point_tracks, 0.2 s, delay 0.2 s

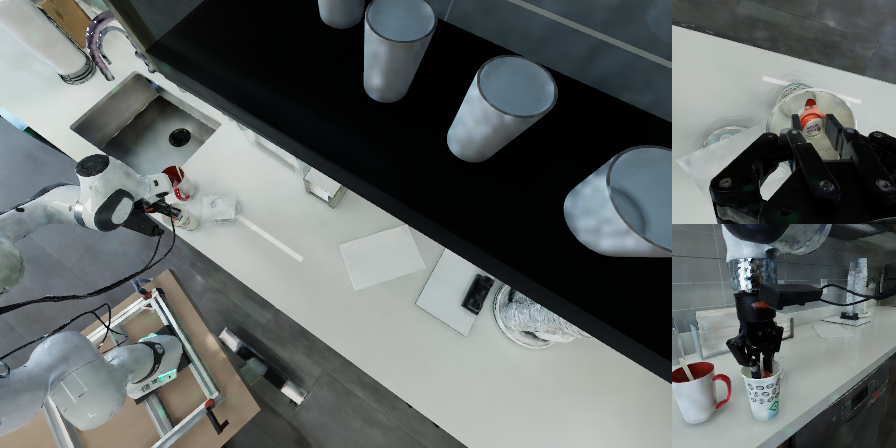R -571 -30 924, -3 31 95, -94 -32 8, 31. Camera 982, 0 -30 -95
0: (152.7, 202.2, 0.810)
1: (180.9, 217.9, 0.922)
2: (167.9, 213.2, 0.926)

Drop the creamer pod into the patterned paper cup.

0: (156.9, 204.7, 0.830)
1: (181.1, 217.8, 0.943)
2: (176.2, 216.1, 0.945)
